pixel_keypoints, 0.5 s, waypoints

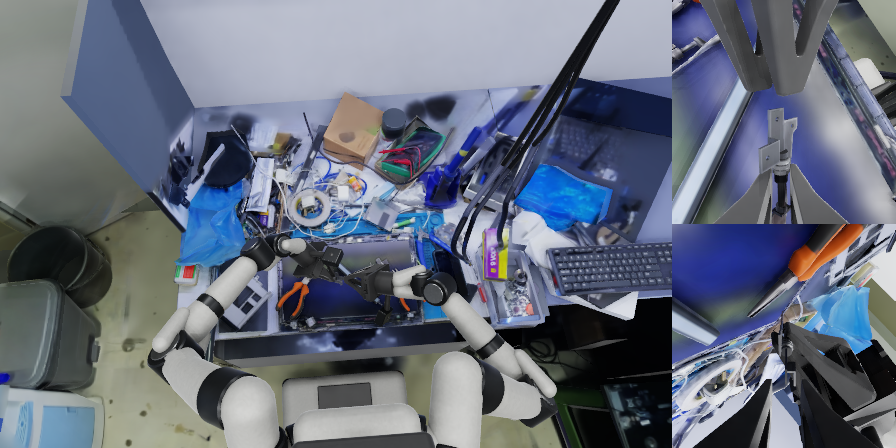R 36 141 1170, -81 -3 59, -58 24 -78, 15. L -14 140 1204, 61 60 52, -38 80 -47, 9. Camera 1246, -1 -38 -92

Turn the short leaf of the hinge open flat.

R586602465546591471538596464 L474535497501574507503564504
